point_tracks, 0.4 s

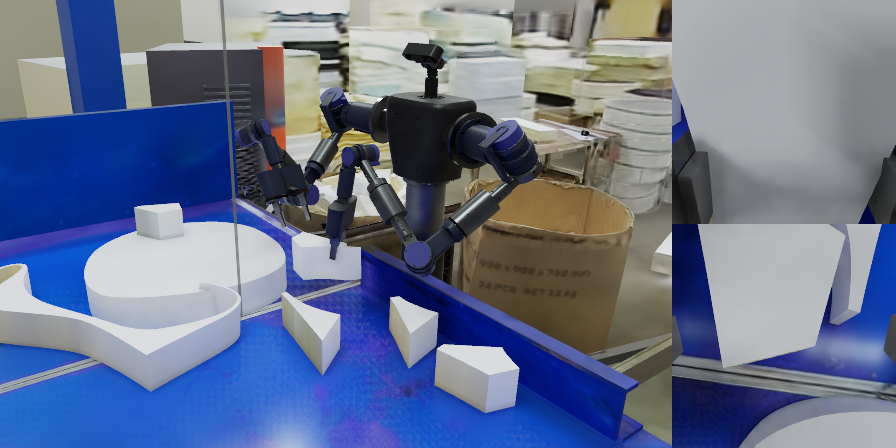R -126 -13 1854, 33 94 -6, -74 22 -63, 90. L 0 88 1818, -13 91 38, 34 -32 88, 42. Camera 931, 0 -94 -34
0: (283.4, 183.9, 1.861)
1: (309.4, 216.1, 1.888)
2: (281.8, 223.7, 1.819)
10: (341.1, 216.6, 1.772)
11: (339.3, 248.8, 1.846)
12: (332.4, 256.2, 1.791)

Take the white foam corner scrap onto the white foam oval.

0: (285.7, 183.8, 1.853)
1: (311.9, 216.0, 1.881)
2: (284.3, 223.9, 1.812)
10: (341.1, 216.6, 1.772)
11: (337.0, 251.3, 1.827)
12: (334.8, 253.6, 1.810)
